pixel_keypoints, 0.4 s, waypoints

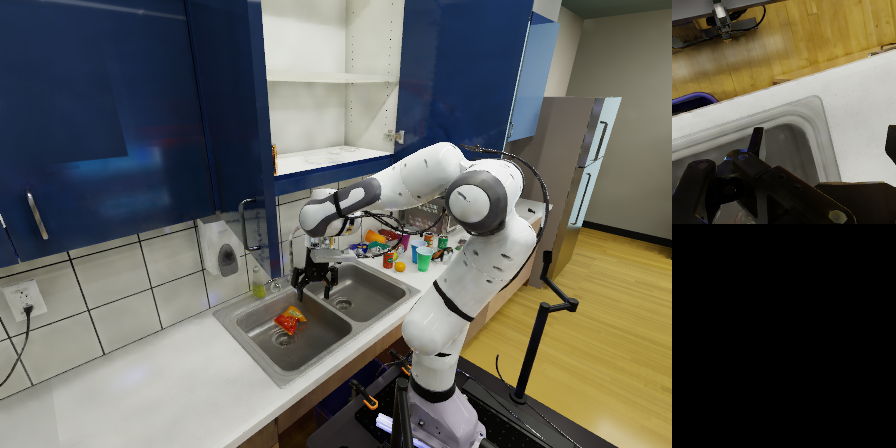R -71 236 993, -11 99 11, -86 -4 -51, 88. Camera 907, 0 -93 -38

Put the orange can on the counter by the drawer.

R481522484489574504460579497
